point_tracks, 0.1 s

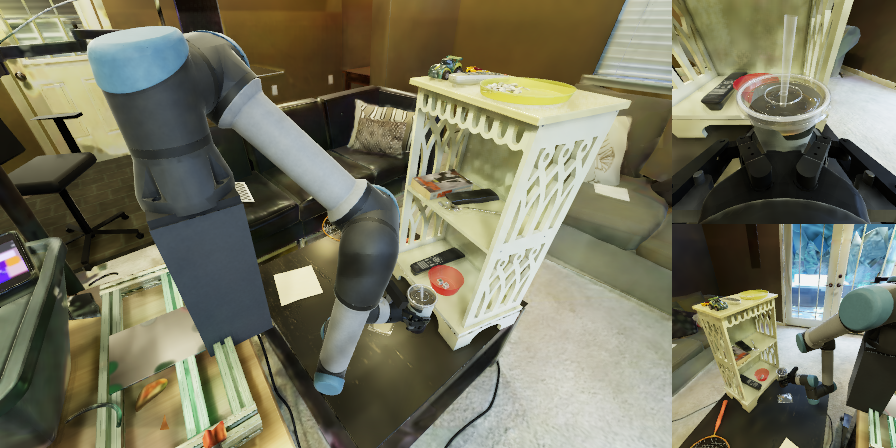R 264 274 956, 84 15 52, 37 54 -76, 73. Camera 907, -3 -81 -58
0: (390.7, 310.0, 0.894)
1: (410.6, 299.3, 0.991)
2: (427.5, 321.2, 0.921)

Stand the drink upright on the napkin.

0: (372.1, 299.6, 0.921)
1: (389.4, 287.8, 1.027)
2: (407.4, 306.5, 0.961)
